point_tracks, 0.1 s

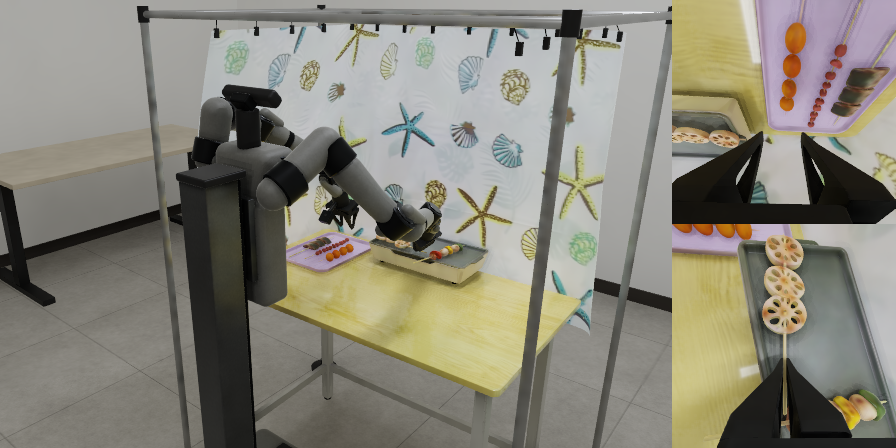R 266 79 2020, -21 54 81, 76 -44 49, 3. L 37 2 2142, 20 81 55, -79 -20 58, 46. Camera 858, 0 -94 -34
0: (428.3, 228.4, 1.922)
1: (413.9, 249.5, 2.014)
2: (418.8, 246.3, 2.026)
10: (340.0, 196.1, 2.076)
11: (339.2, 222.8, 2.161)
12: (354.1, 226.6, 2.123)

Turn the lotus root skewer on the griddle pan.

0: (428.5, 228.5, 1.925)
1: (414.3, 249.4, 2.018)
2: (418.5, 246.6, 2.028)
10: (340.0, 196.1, 2.076)
11: (339.2, 222.9, 2.161)
12: (354.2, 226.6, 2.123)
